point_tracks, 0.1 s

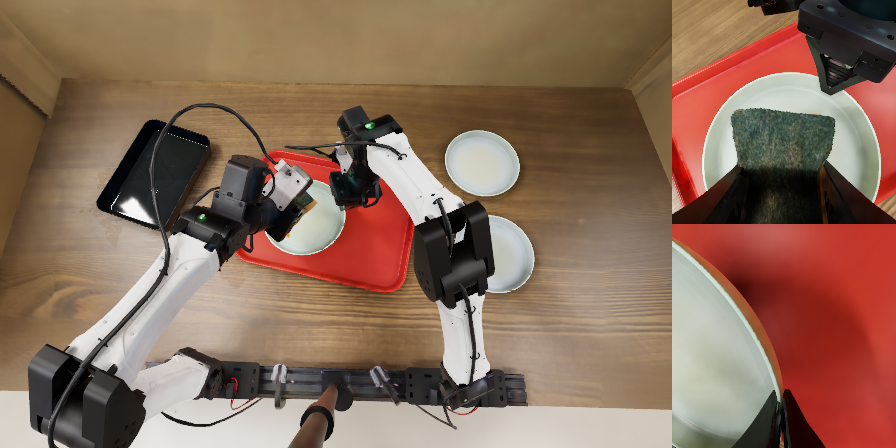R 16 -40 849, -28 46 84, 93 -9 36, 3. L -84 -37 756, 43 -18 88, 74 63 -23, 40. Camera 874, -1 -33 -94
0: (361.5, 175.5, 0.748)
1: (338.4, 206.5, 0.845)
2: (347.9, 205.7, 0.853)
10: (256.1, 215.4, 0.650)
11: (304.4, 215.0, 0.749)
12: (282.8, 196.2, 0.763)

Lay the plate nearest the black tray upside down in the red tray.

0: (368.8, 166.3, 0.717)
1: (343.1, 196.7, 0.816)
2: (351.5, 196.0, 0.824)
10: (262.7, 211.9, 0.656)
11: (301.3, 205.0, 0.761)
12: (293.9, 199.1, 0.765)
